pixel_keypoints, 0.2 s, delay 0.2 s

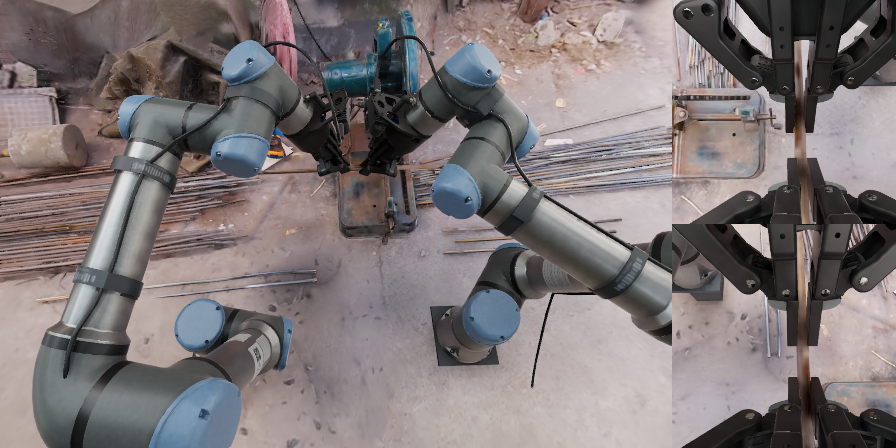R 64 -119 815, -50 40 76, -3 -89 45, 9. L 15 -122 805, 50 38 78, 3 89 -45, 8. Camera 1200, 1 -46 -89

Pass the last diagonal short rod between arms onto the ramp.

R565369499530423502529411497 L477367499507426496507402503
